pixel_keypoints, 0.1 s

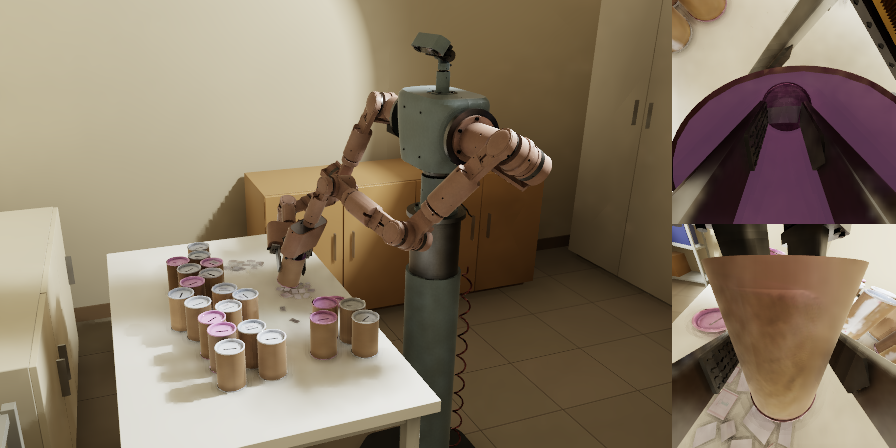R -139 138 2011, 9 67 -74, -96 -15 -25, 70. L -144 140 2014, -35 77 54, 57 -28 77, 30. Camera 905, 0 -94 -34

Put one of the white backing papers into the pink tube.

R454527501469569500444564502 L466524501461562504448573498
